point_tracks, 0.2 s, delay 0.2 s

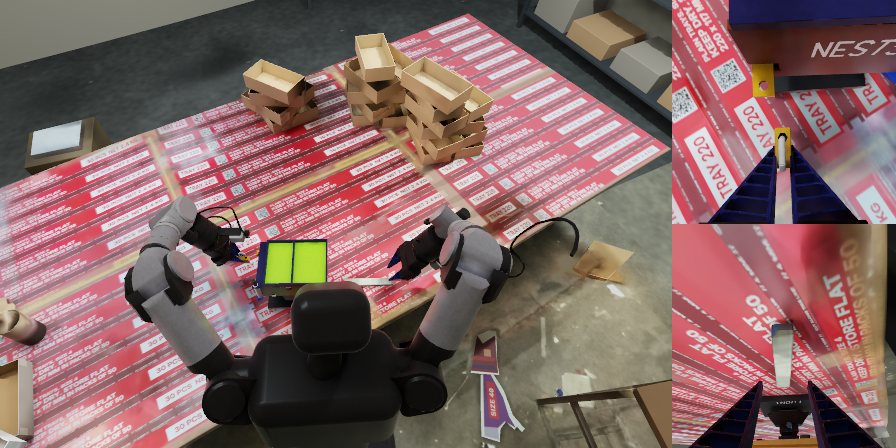R 178 160 1266, -46 53 71, 3 81 -59, 46. L -307 115 1270, 53 48 70, -2 83 -55, 14. Camera 1220, -3 -55 -83
0: (412.9, 255.6, 1.181)
1: (389.7, 264.3, 1.285)
2: (391.9, 282.2, 1.247)
10: (214.3, 242.8, 1.186)
11: (241.0, 263.7, 1.261)
12: (242.6, 254.6, 1.280)

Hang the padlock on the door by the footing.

0: (412.9, 255.7, 1.181)
1: (389.6, 264.3, 1.285)
2: (391.9, 282.2, 1.247)
10: (217.7, 240.5, 1.189)
11: (244.6, 259.4, 1.268)
12: (245.4, 254.0, 1.279)
